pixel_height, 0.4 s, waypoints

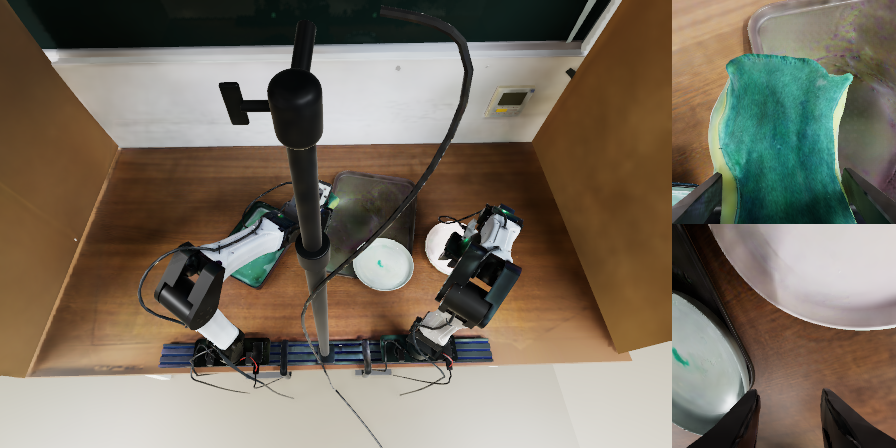R 312 896 400, -30 95 9, 81 30 -50, 29. L -46 842 533, 29 69 66, 92 0 -39, 57. Camera 1000, 0 87 50, 100 0 0

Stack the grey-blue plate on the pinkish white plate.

R415270099493504497501 L320210159500500500497
